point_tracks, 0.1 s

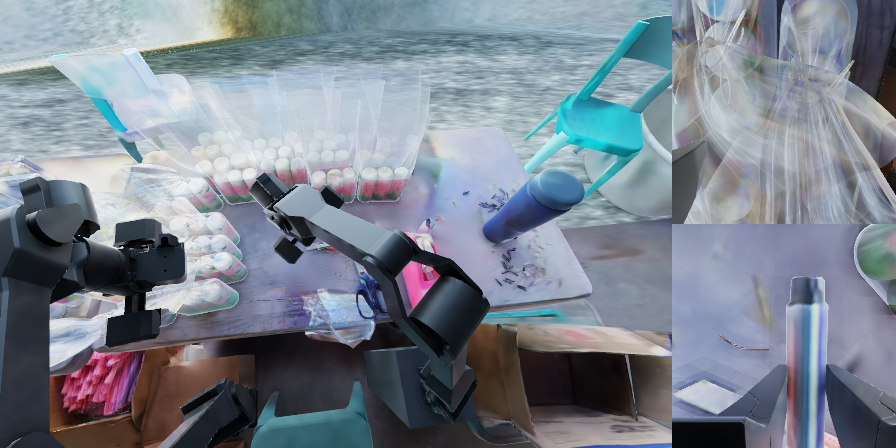R -52 5 643, 10 5 99, 64 -77 -2, 14. L -309 108 456, -5 37 93, 22 91 -35, 86. Camera 635, 0 -45 -89
0: (304.9, 223.7, 0.524)
1: (310.9, 231.4, 0.643)
2: (319.6, 220.8, 0.643)
10: (110.1, 271.5, 0.345)
11: (161.6, 315.6, 0.438)
12: (162.7, 256.3, 0.475)

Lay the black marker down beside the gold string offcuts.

0: (297.4, 224.0, 0.523)
1: (307.8, 230.9, 0.642)
2: (313.8, 225.6, 0.641)
10: (100.1, 270.4, 0.333)
11: (155.5, 314.1, 0.428)
12: (155.5, 253.3, 0.462)
